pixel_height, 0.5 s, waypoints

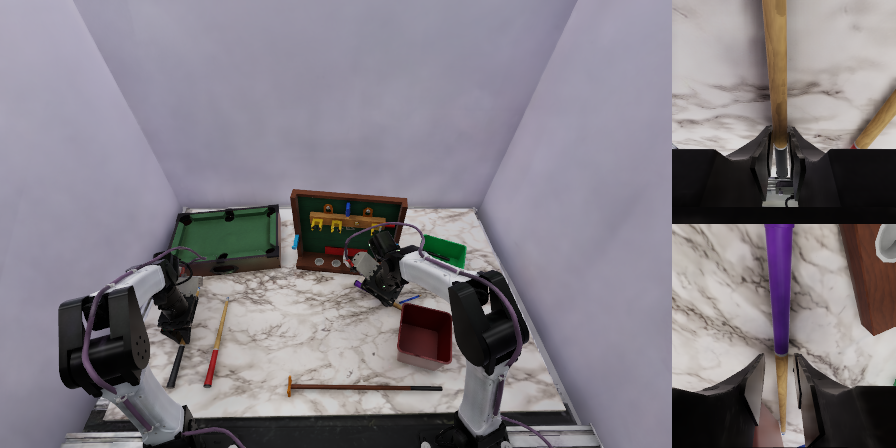R 158 814 463, -14 96 24, 53 -13 84, 32. L -406 822 346, -1 100 -2, 100 1 5, 13. Camera 840, 1 73 68, 100 -1 0

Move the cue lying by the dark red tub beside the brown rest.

R387299019498501499496 L184337018500500500487
